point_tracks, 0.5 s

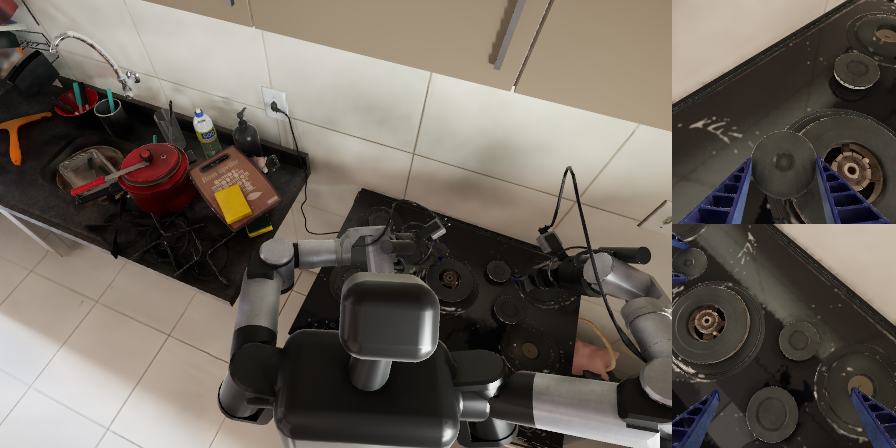R 515 123 1092, -23 -2 97, 92 -33 21, 102. L 307 78 1230, 74 2 68, 43 75 -49, 52. Camera 1162, -1 -54 -84
0: (563.3, 276.4, 0.975)
1: (509.8, 278.4, 1.079)
2: (547.5, 262.0, 1.104)
10: (413.8, 251.0, 1.149)
11: (444.8, 259.6, 1.213)
12: (431.5, 240.8, 1.248)

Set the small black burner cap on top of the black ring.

0: (563.2, 276.4, 0.975)
1: (509.6, 278.4, 1.079)
2: (547.5, 261.9, 1.105)
10: (425.1, 269.1, 1.140)
11: (455.9, 281.1, 1.196)
12: (447.8, 263.5, 1.228)
